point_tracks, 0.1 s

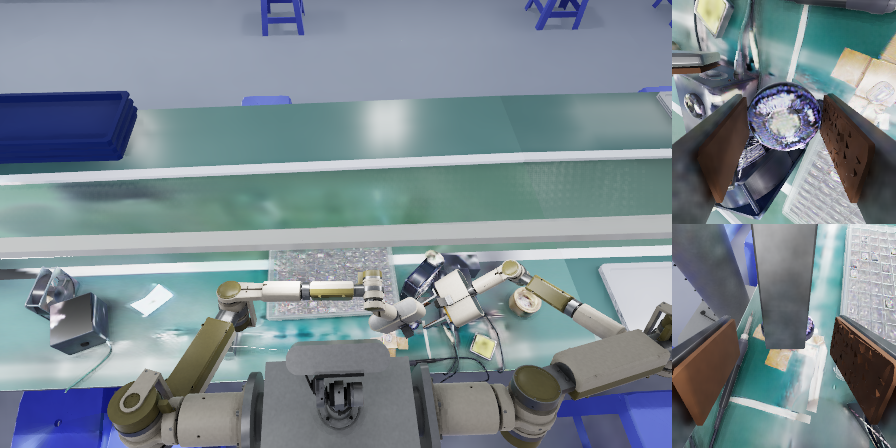R 274 290 1224, -73 55 41, -30 -79 53, 57. L 239 312 1239, 48 35 81, -83 49 28, 44. Camera 1372, 0 -54 -84
0: (456.7, 298.8, 1.175)
1: (429.1, 328.5, 1.204)
2: (418.8, 305.7, 1.245)
10: (398.3, 316.9, 1.142)
11: (402.8, 327.0, 1.248)
12: (420.6, 318.6, 1.230)

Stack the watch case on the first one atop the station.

0: (456.0, 299.3, 1.171)
1: (428.2, 329.0, 1.200)
2: (417.9, 305.7, 1.241)
10: (398.3, 317.0, 1.142)
11: (403.4, 326.8, 1.247)
12: (420.0, 318.9, 1.230)
